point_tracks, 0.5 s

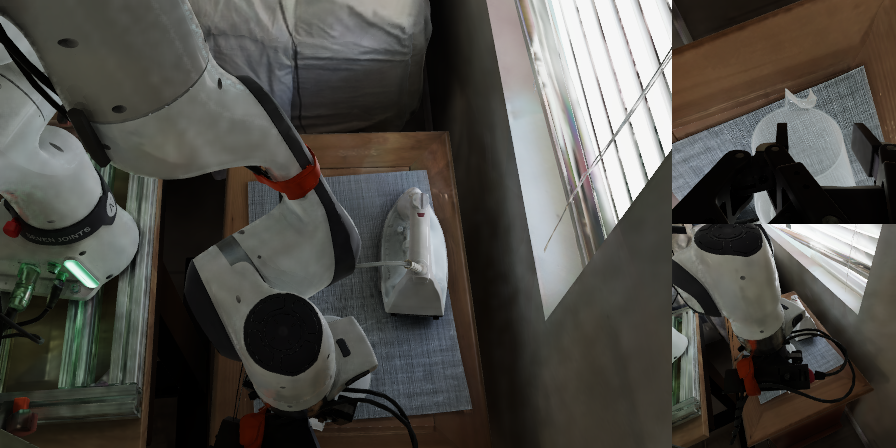R -43 241 884, 0 43 90, -95 -28 13, 50. Camera 1036, 0 -49 -87
0: (298.8, 388.2, 0.776)
1: (328.7, 415.3, 0.880)
2: (278.4, 398.6, 0.889)

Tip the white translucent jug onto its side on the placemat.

0: (300.3, 393.9, 0.780)
1: (330.5, 421.8, 0.883)
2: (280.4, 405.3, 0.893)
